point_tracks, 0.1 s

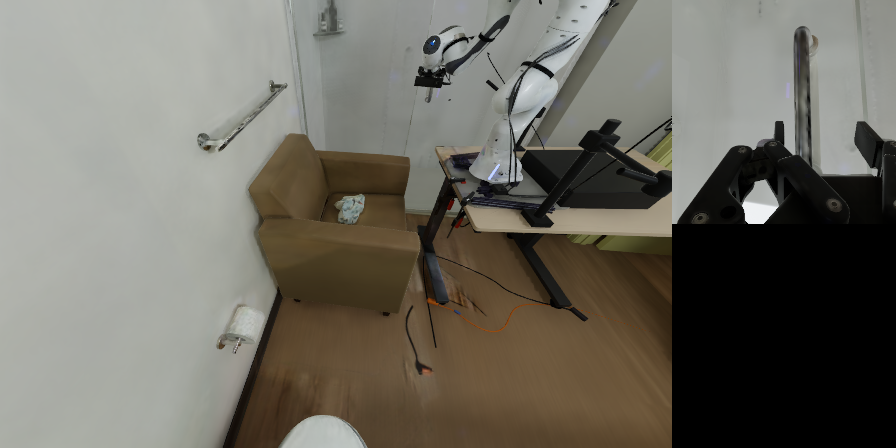R 539 -825 1273, 38 -19 90, -90 -28 33, 64. Camera 597, -2 -72 -69
0: (431.9, 67.9, 1.165)
1: (439.8, 77.7, 1.260)
2: (424.3, 76.7, 1.287)

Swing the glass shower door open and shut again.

0: (432.3, 71.4, 1.203)
1: (438.6, 80.8, 1.301)
2: (426.1, 79.7, 1.323)
